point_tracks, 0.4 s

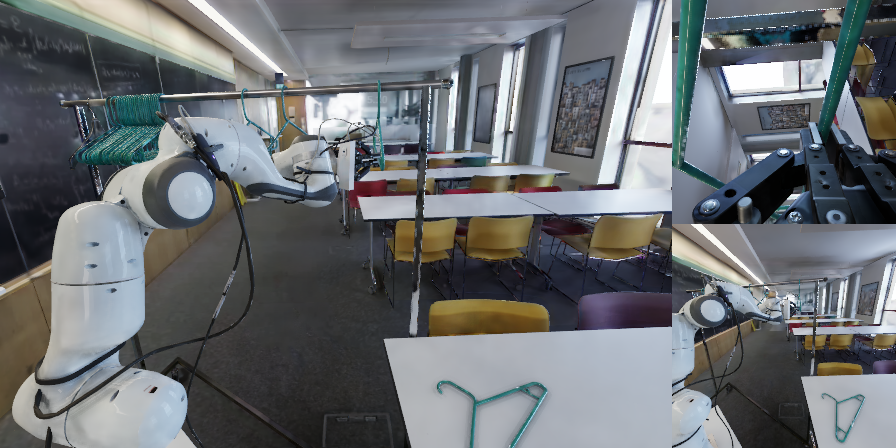R 130 -206 1034, 88 -17 44, -1 93 37, 9. Camera 772, -3 -95 -31
0: (344.2, 162.0, 0.981)
1: (377.6, 154.1, 1.029)
2: (377.1, 163.3, 1.040)

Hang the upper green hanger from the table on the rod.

0: (344.1, 161.6, 0.979)
1: (377.5, 155.1, 1.028)
2: (377.2, 161.5, 1.035)
